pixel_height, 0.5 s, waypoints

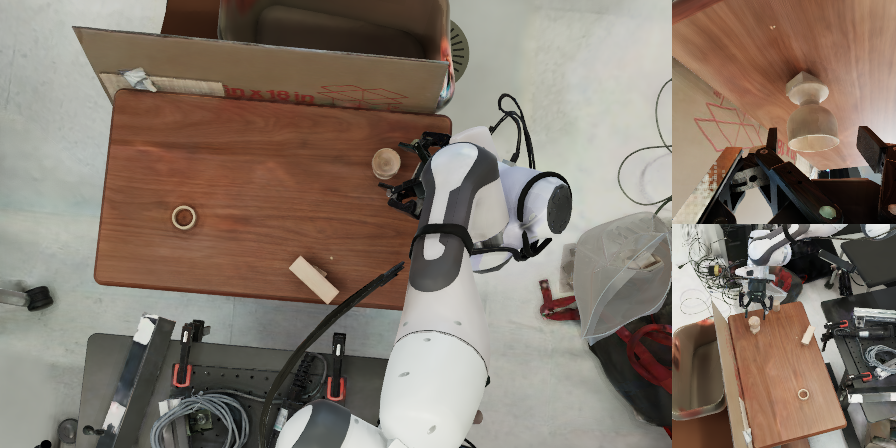R 95 1337 233, -60 74 30, -45 -1 -89, 71. Camera 1411, 0 99 10, 100 0 0

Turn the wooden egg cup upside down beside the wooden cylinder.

R384163056500500500497
